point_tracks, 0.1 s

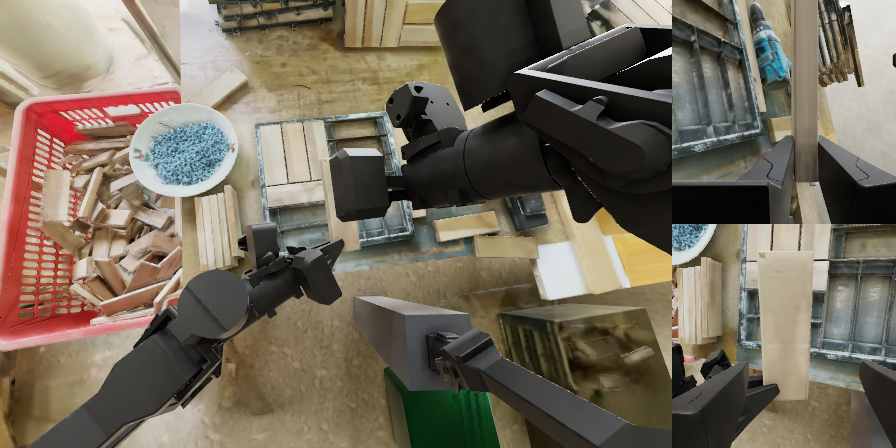R 53 -39 321, -44 5 90, 89 -12 44, 64. L -2 34 388, 76 -45 46, 49 -6 -87, 9. Camera 537, 7 -23 -97
0: (461.0, 171.5, 0.213)
1: (349.5, 196.1, 0.303)
2: (403.2, 191.6, 0.339)
10: (265.1, 290.4, 0.332)
11: (339.5, 246.0, 0.375)
12: (330.2, 245.7, 0.401)

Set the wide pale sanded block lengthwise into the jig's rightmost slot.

0: (460.9, 171.5, 0.213)
1: (349.1, 196.2, 0.302)
2: (403.6, 191.6, 0.340)
10: (270.6, 289.2, 0.337)
11: (343.8, 245.1, 0.376)
12: (337.9, 244.6, 0.394)
